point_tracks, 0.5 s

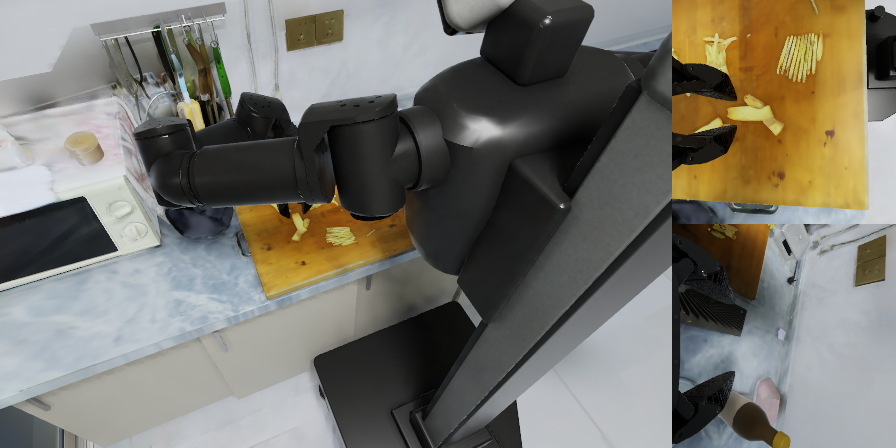R 425 -323 1104, -48 -15 87, 80 -47 37, 92. L -106 -30 1081, 0 63 77, -93 28 -23, 34. Camera 865, 0 -63 -77
0: (531.3, 100.2, 1.000)
1: (478.0, 113.0, 1.083)
2: (505.3, 98.1, 1.124)
10: (292.5, 180.7, 0.988)
11: (286.4, 215.7, 1.075)
12: (305.9, 210.0, 1.087)

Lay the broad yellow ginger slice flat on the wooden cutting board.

10: (292.6, 183.4, 0.993)
11: (286.3, 218.2, 1.079)
12: (306.3, 212.3, 1.093)
